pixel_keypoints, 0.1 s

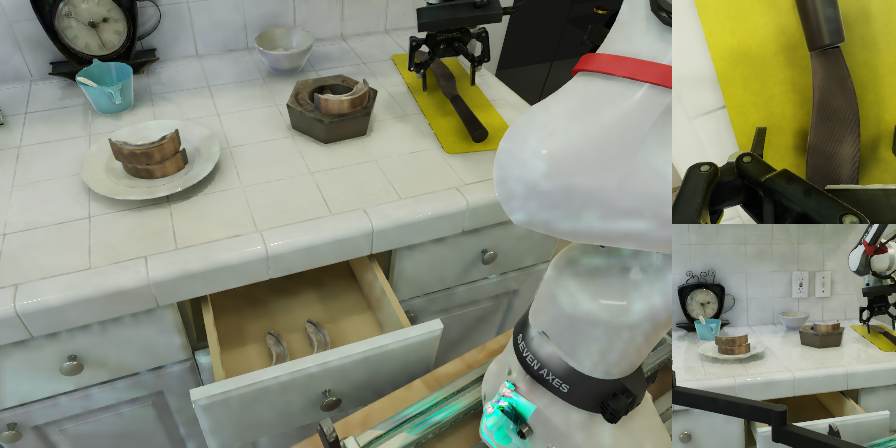R 219 -266 994, 15 78 61, -99 8 14, 88. Camera 714, 1 -73 -69

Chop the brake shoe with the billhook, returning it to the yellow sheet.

R611202496642290496583301497
